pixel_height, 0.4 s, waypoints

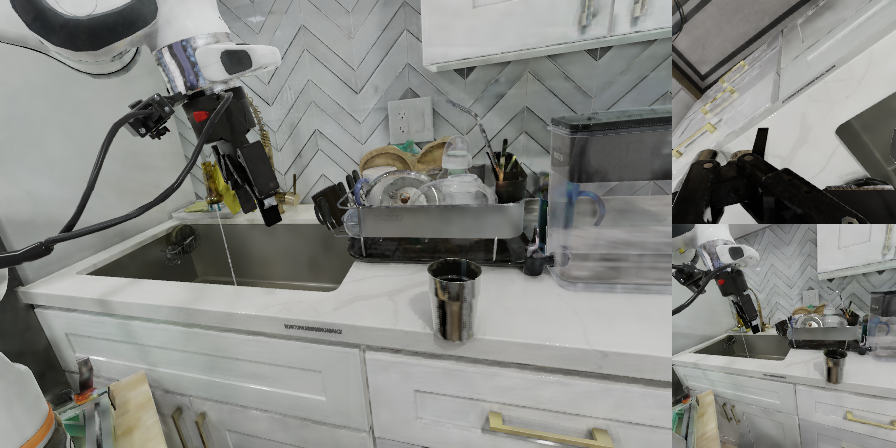R -118 134 441, 15 99 8, -54 2 84, 88. Camera 323, -4 33 94, 99 12 0

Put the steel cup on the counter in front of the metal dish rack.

R379244146522533452500
